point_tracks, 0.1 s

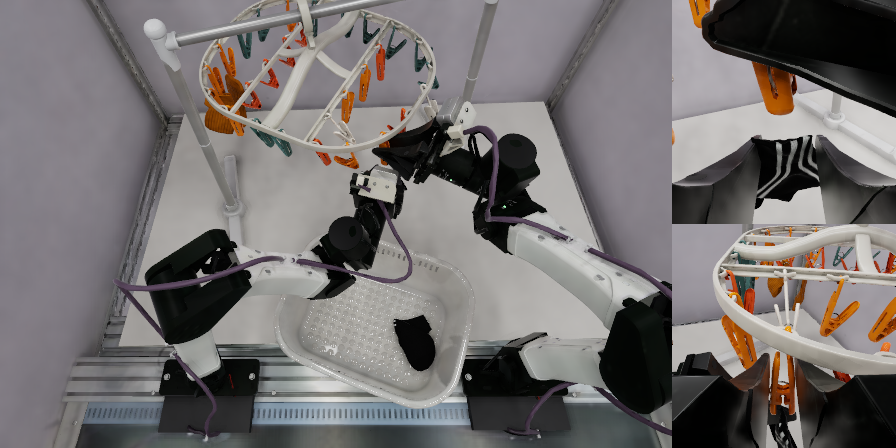R 83 -134 657, -90 -43 6, 43 -85 30, 15. L 96 -100 742, 30 -92 26, 95 26 -18, 40. Camera 856, -4 -49 -87
0: (449.2, 175.0, 0.649)
1: (380.6, 153.4, 0.652)
2: (388.7, 137.2, 0.662)
10: (368.3, 229.6, 0.712)
11: (401.2, 176.1, 0.737)
12: (370.8, 168.6, 0.748)

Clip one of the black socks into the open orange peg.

0: (449.1, 175.3, 0.651)
1: (382.3, 150.4, 0.656)
2: (386.8, 141.3, 0.662)
10: (368.2, 230.5, 0.714)
11: (398.5, 176.8, 0.742)
12: (373.2, 170.4, 0.750)
